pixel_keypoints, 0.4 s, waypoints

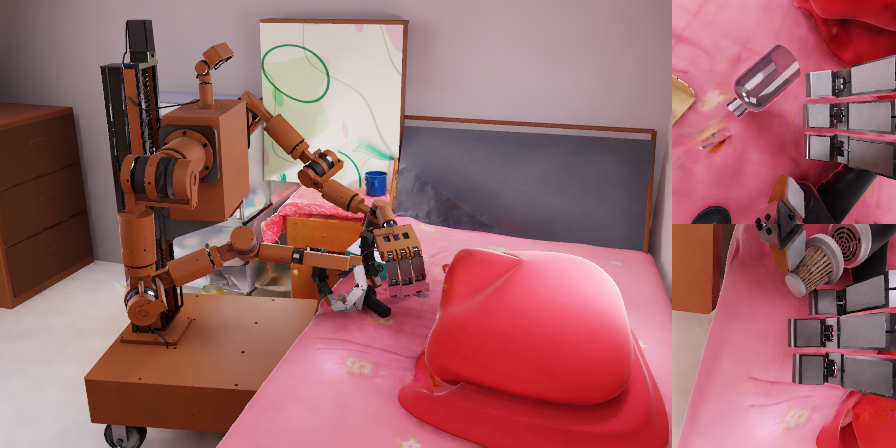R 3 230 1779, -21 97 16, -58 -25 78, 18, tips -139 -53 129, -137 -96 124, -91 -103 116, -71 -129 105. L 148 189 1864, -5 82 57, 81 37 -46, 35, tips -136 63 125, -131 103 125, -107 130 125, -83 154 113. Camera 860, 0 -94 -34

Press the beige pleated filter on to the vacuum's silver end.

R510560500504624502498618499t500500500i500500500m499499500r499499500 L554552501556604502543594500t500500500i500500500m500500500r500500500
